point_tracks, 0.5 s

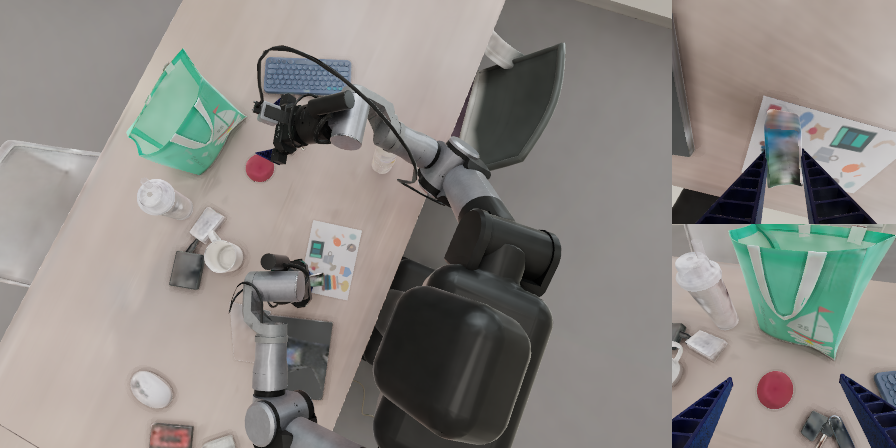R -185 -228 991, -81 -2 58, 13 -98 15, 103. L -76 163 1121, 16 11 98, -14 -98 13, 33. Camera 1186, 0 -13 -99
0: (298.4, 127.4, 0.921)
1: (258.0, 156.6, 0.982)
2: (266.0, 110.0, 1.000)
10: (298.2, 283.0, 1.003)
11: (307.9, 272.1, 1.124)
12: (310.3, 290.7, 1.117)

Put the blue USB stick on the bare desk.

10: (263.7, 292.0, 1.000)
11: (274.4, 282.8, 1.120)
12: (279.0, 288.1, 1.118)
